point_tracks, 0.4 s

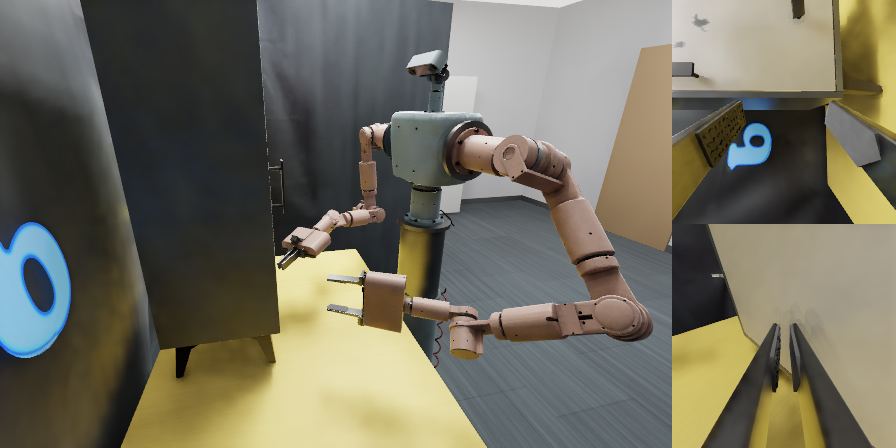R -175 133 1070, -51 50 -70, -85 -16 50, 8. L -8 181 851, -96 -10 27, 0 94 34, 81. Camera 722, 0 -94 -34
0: (303.7, 244.7, 1.154)
1: (285.8, 265.6, 1.063)
2: (279.3, 263.8, 1.077)
10: (378.7, 300.7, 0.820)
11: (332.9, 309.7, 0.869)
12: (332.9, 276.1, 0.834)

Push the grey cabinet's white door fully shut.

0: (313.2, 243.3, 1.184)
1: (304.4, 263.7, 1.078)
2: (288.4, 260.4, 1.104)
10: (378.7, 300.8, 0.820)
11: (332.9, 309.8, 0.869)
12: (332.9, 276.1, 0.834)
